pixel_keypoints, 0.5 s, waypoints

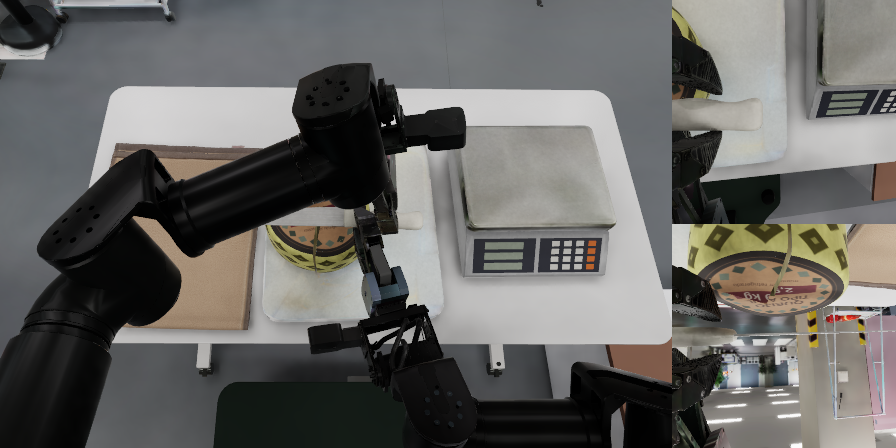R 38 -13 738, -25 -83 50, 2 -52 -85, 35. L 94 -11 734, 29 51 81, -4 85 -53, 38. Camera 866, 1 -37 -93

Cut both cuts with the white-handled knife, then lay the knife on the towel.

R543582502522493484522483525 L541425500557498514556483487
